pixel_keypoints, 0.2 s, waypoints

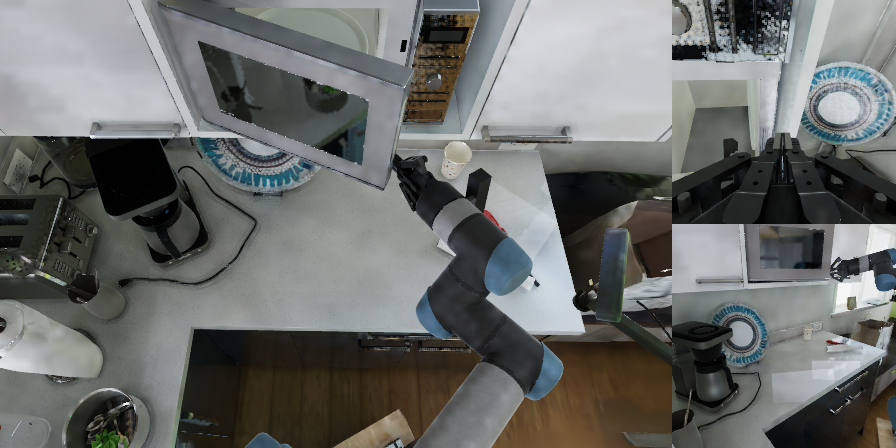R 112 -112 799, -49 -64 60, 12 63 77, 1. Camera 1220, 0 -46 -89

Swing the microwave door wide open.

R596481489557416493557425488
